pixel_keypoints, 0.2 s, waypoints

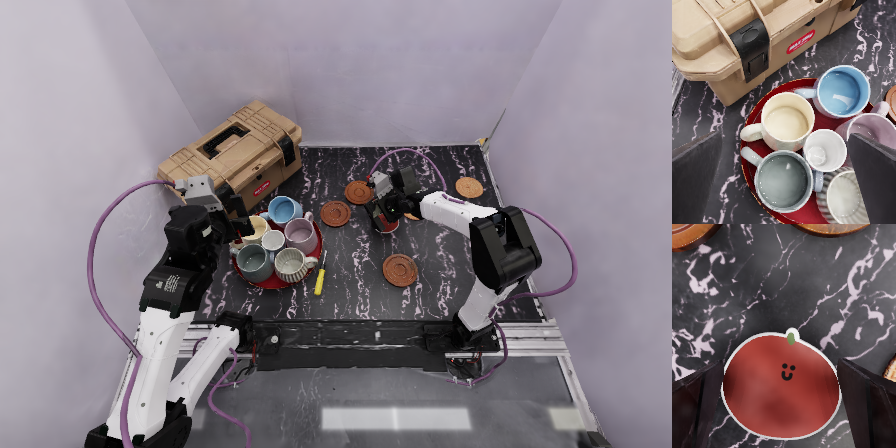R 154 -24 941, -40 4 92, 74 -57 35, 83. L -267 -17 676, -14 -60 78, 98 -20 2, 92. Camera 852, -3 -51 -86

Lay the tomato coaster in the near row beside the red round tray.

R551503466520516472538492466 L380540500
